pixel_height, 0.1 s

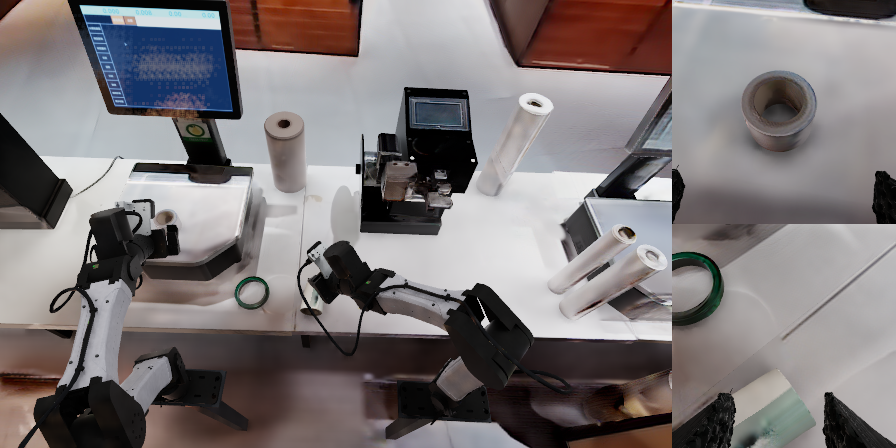R -23 874 418, -52 72 45, 67 3 74, 45. L -407 764 473, -9 64 77, 100 2 10, 94. Camera 1000, 2 83 55, 100 -3 0

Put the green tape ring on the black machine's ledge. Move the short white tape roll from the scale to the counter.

R299272125507498507501 L155227245512500499500
